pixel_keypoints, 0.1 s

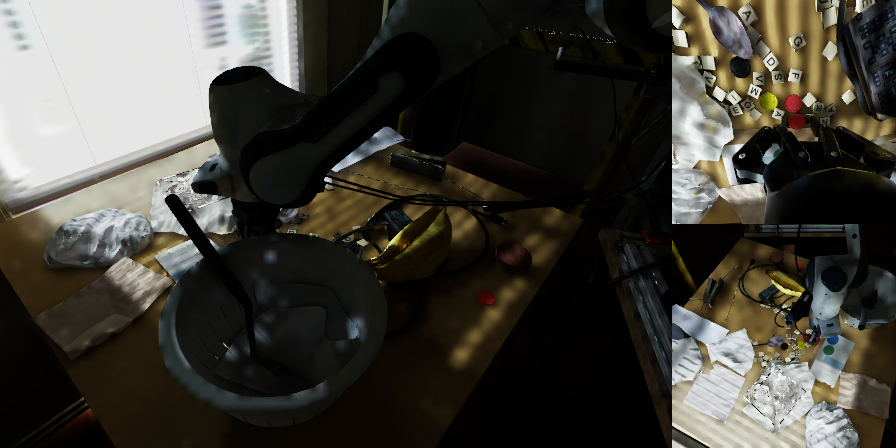R -132 72 728, -2 77 64, 67 48 -57, 47. Camera 534, 2 -77 -64

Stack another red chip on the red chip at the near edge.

R423483499421548495438573502
